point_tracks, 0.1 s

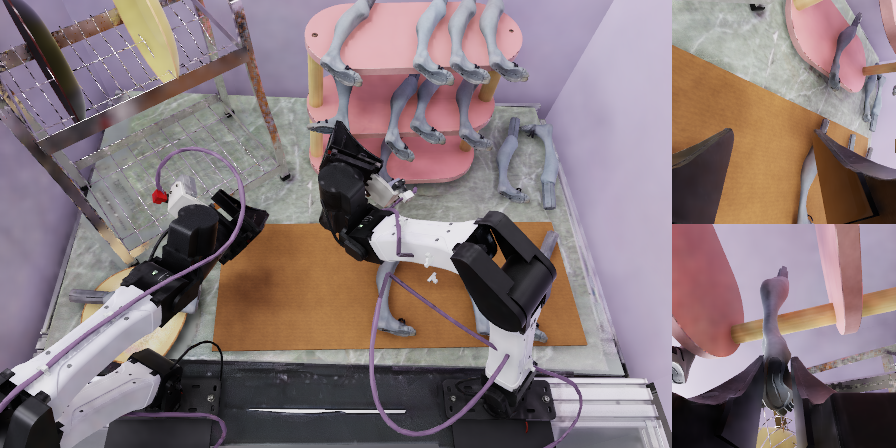R 8 -171 911, 22 -82 54, -30 47 83, 22. L -161 -1 910, 22 -51 83, 68 -54 -51, 67. Camera 944, 3 -52 -86
0: (325.4, 182.0, 0.846)
1: (343.5, 125.5, 0.893)
2: (336.8, 139.4, 0.928)
10: (223.7, 260.4, 0.810)
11: (264.0, 210.9, 0.888)
12: (236.7, 235.8, 0.932)

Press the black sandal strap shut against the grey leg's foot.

0: (324.2, 176.1, 0.855)
1: (340.4, 124.6, 0.912)
2: (337.6, 131.5, 0.929)
10: (217.8, 258.9, 0.817)
11: (253.2, 204.8, 0.890)
12: (225.4, 228.8, 0.934)
